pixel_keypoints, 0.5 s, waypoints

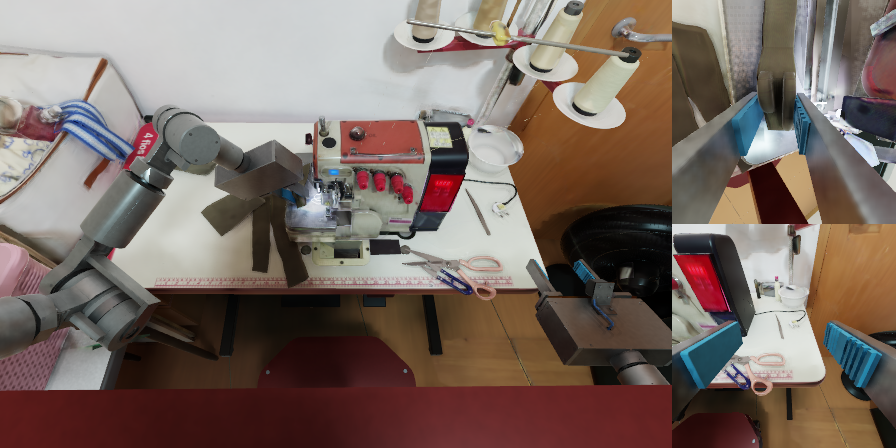R 386 78 557, 0 -61 79, 100 1 1, 74. L -85 -64 704, 49 26 83, 87 -25 -43, 27. Base. Head 0 60. Camera 709, 0 -49 -87

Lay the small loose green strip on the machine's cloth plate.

R765656500 L425424498472450496451461502 B500500500 E500499
